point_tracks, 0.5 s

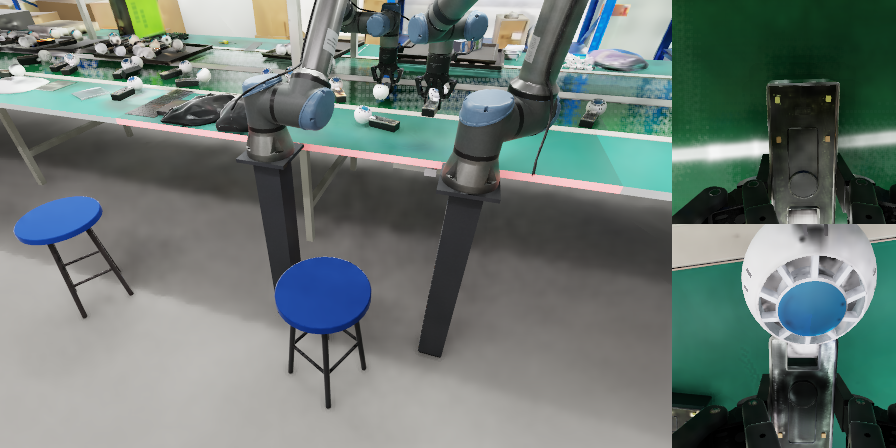R 336 -413 1296, 1 80 60, 91 24 -35, 44. L 216 -581 1606, 1 80 60, 92 22 -31, 44. Camera 1304, -2 -80 -61
0: (437.6, 69.5, 1.224)
1: (423.4, 104.4, 1.307)
2: (441.6, 106.9, 1.285)
10: (387.9, 60.0, 1.534)
11: (393.1, 90.3, 1.596)
12: (378.8, 88.7, 1.616)

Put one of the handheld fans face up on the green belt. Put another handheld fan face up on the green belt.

0: (445.3, 63.2, 1.401)
1: (437.4, 95.0, 1.477)
2: (443.4, 95.7, 1.469)
10: (387.8, 60.0, 1.534)
11: (388.5, 89.8, 1.603)
12: (383.2, 89.2, 1.610)
